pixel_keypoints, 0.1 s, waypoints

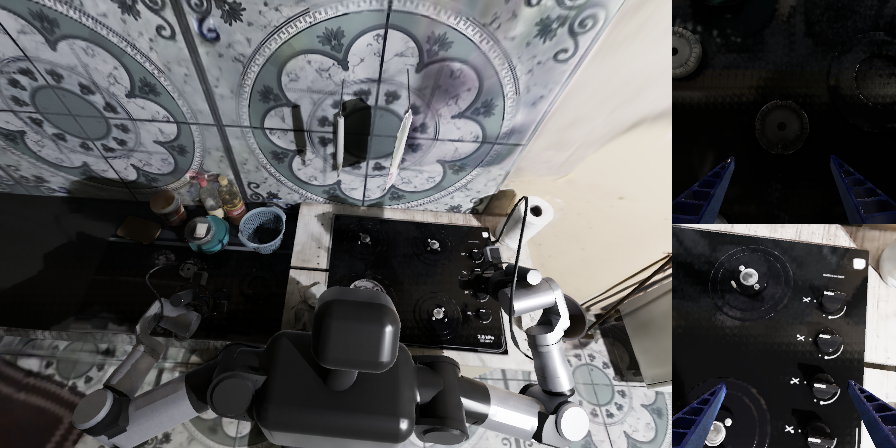R 436 163 1098, -6 -8 100, 100 -7 5, 103. L -427 262 1221, 2 1 100, 100 7 -2, 85. Camera 1267, 1 -51 -86

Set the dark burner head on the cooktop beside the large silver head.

R660593500621581500659576500 L363626508394616507361613507
